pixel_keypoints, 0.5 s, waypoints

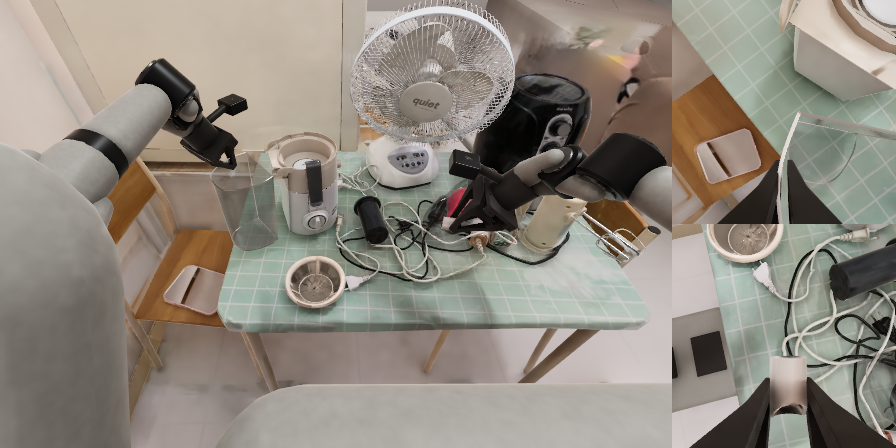R 216 -2 595, -56 47 68, 24 -70 68, 21. L -226 -129 715, 27 38 88, 79 44 -43, 4. Base. Camera 632, 0 -70 -72

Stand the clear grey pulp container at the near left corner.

R682444500620505512619493488 L360353483399410487394405484 B500500500
